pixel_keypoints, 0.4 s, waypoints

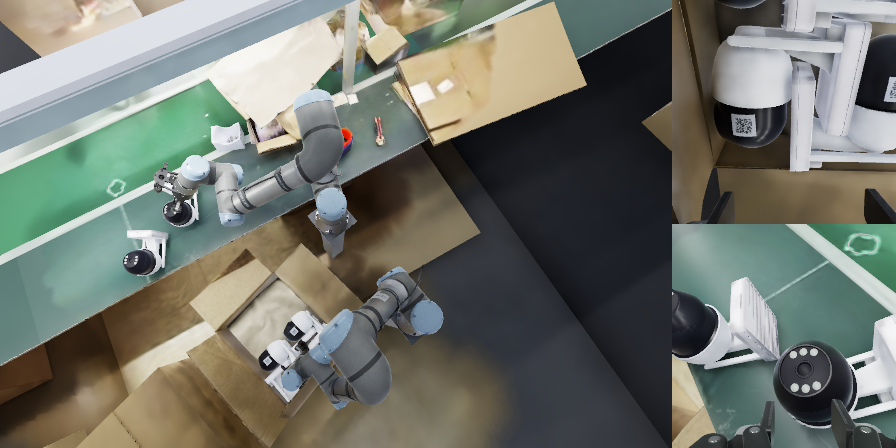R -615 -81 1234, -58 32 75, 5 -90 42, 43. L -97 569 1462, 21 0 98, -76 -63 17, 88. Camera 1419, 0 -26 -96

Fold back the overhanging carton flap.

R348451500339478502344460498 L477707490475679491494703491
